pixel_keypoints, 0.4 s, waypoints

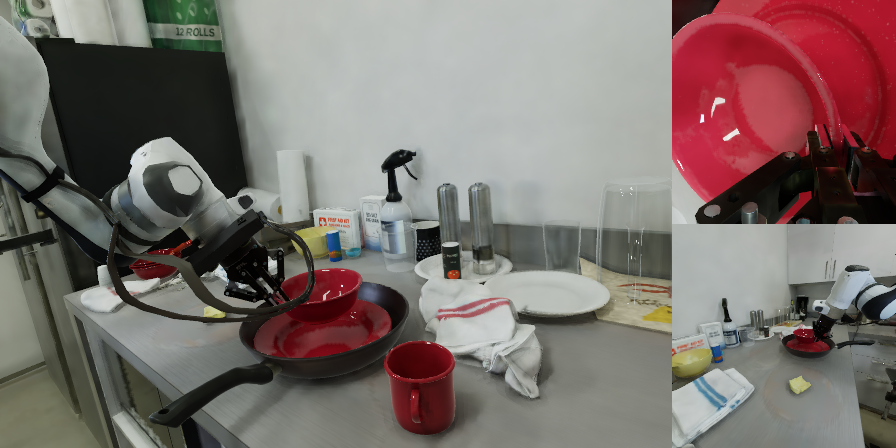R -101 143 723, 58 78 25, -79 61 -5, 7. Camera 373, -14 -97 -21

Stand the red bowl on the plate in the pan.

R403573501450640503440650504
